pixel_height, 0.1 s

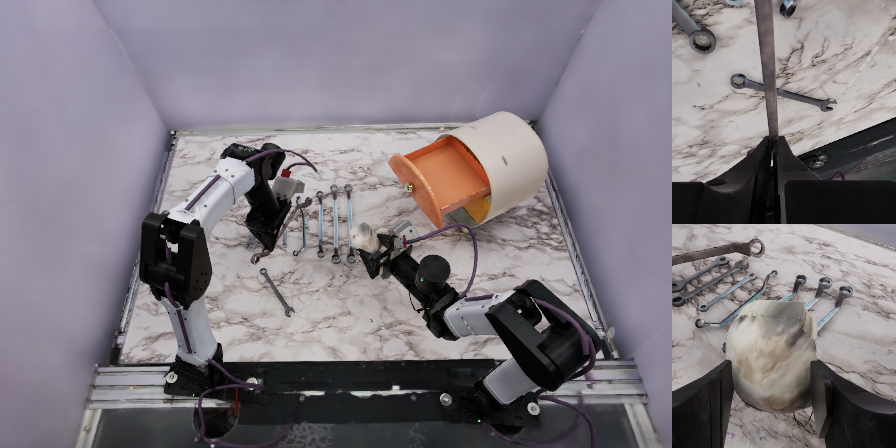R 55 825 452, -64 2 77, 77 -1 64, 54. L -177 842 464, 16 98 -9, 88 -18 -43, 6. Camera 954, -2 85 52, 100 3 0

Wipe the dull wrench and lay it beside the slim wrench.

R386256138488490487496 L245234087512455513494
